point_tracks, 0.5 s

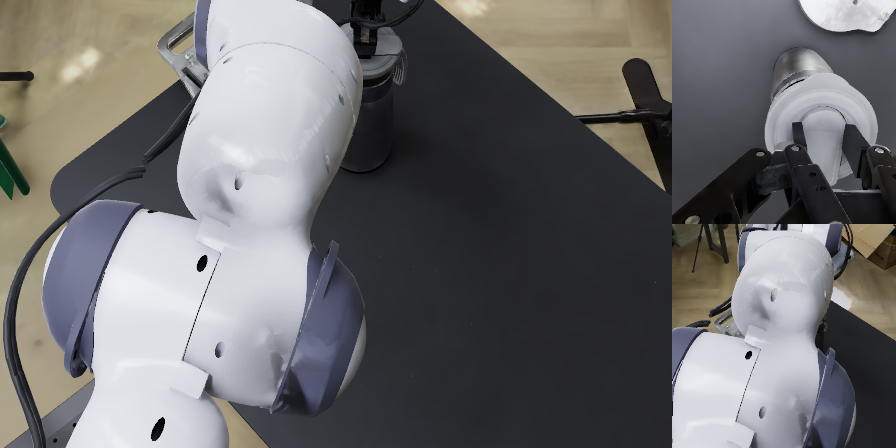R 34 -232 1062, -1 40 91, 4 -91 40, 34. Camera 1169, 0 -39 -92
0: (367.9, -25.4, 0.953)
1: (363.0, 57.0, 1.052)
2: (364.0, 21.4, 1.073)

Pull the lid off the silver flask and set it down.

0: (369.9, -37.2, 0.938)
1: (365.7, 34.7, 1.045)
2: (366.0, 21.3, 1.053)
